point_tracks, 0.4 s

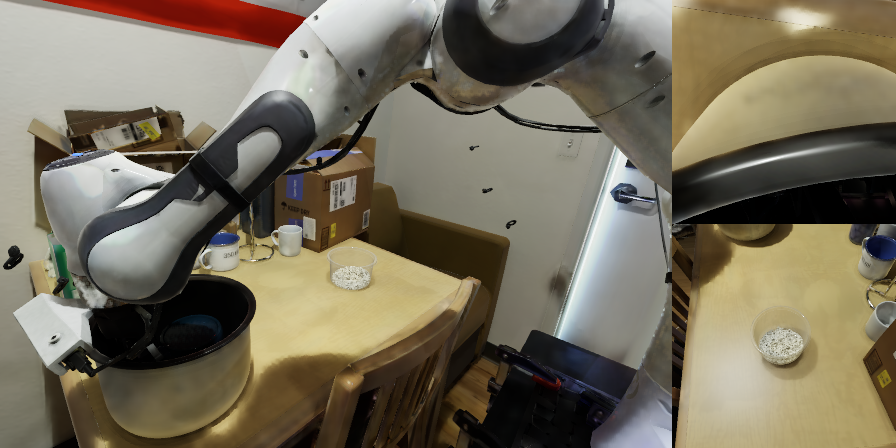R -285 240 509, 0 91 42, -79 -25 55, 33. Camera 454, 6 -94 -32
0: (130.9, 317.8, 0.459)
1: (159.5, 388.3, 0.495)
2: (143.0, 370.8, 0.524)

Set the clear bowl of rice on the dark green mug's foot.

0: (129.8, 304.5, 0.450)
1: (159.9, 377.3, 0.485)
2: (143.0, 360.6, 0.514)
